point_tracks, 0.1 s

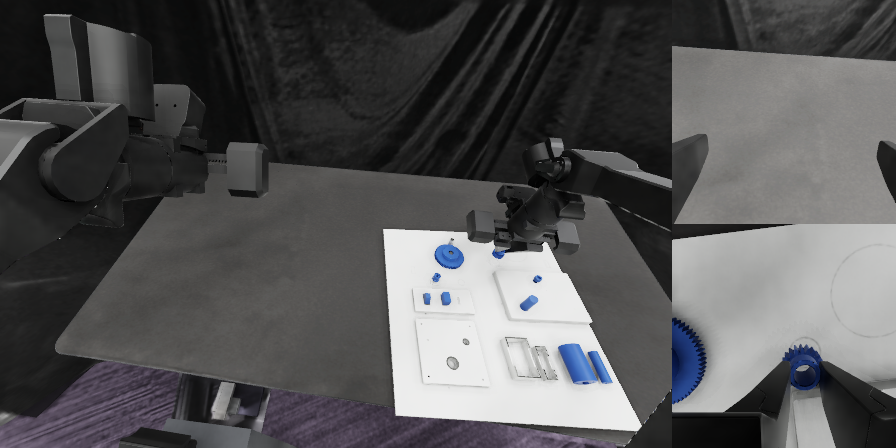R 349 51 598, 3 50 86, 98 14 -11, 12. L -168 -82 413, 11 -20 97, 99 7 -9, 86. Camera 553, 0 -64 -77
0: (535.0, 218.6, 0.495)
1: (494.3, 247.3, 0.600)
2: (510.1, 249.4, 0.596)
10: (162.3, 168.4, 0.296)
11: (255.7, 169.7, 0.408)
12: (185.7, 165.8, 0.418)

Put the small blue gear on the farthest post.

0: (503.8, 206.5, 0.508)
1: (471.7, 237.1, 0.613)
2: (481.3, 238.0, 0.611)
10: (162.2, 168.3, 0.296)
11: (255.6, 169.5, 0.408)
12: (185.6, 165.6, 0.417)
